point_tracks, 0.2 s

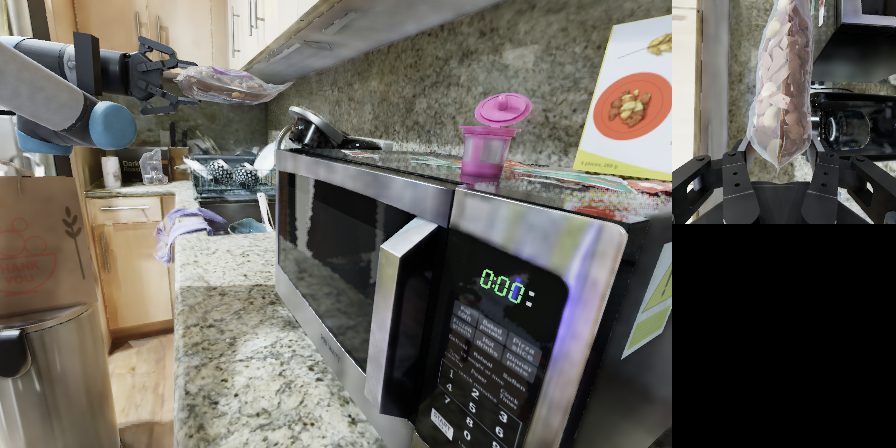R -276 -267 621, 98 6 19, -11 96 24, 47. Camera 322, 6 -96 -27
0: (122.0, 74.6, 0.598)
1: (191.6, 65.2, 0.613)
2: (191.5, 102.6, 0.629)

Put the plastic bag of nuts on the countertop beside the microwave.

0: (137.1, 135.0, 0.686)
1: (198.1, 143.3, 0.713)
2: (196.0, 155.4, 0.718)
